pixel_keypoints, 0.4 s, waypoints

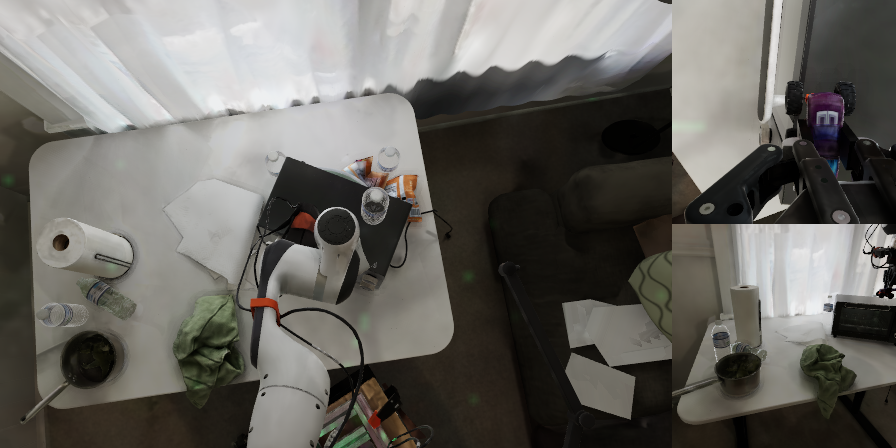R 4 59 1286, 1 16 99, 27 -95 15, 25. Camera 1553, -2 -18 -98

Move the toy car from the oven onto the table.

R500529489501546491503534488
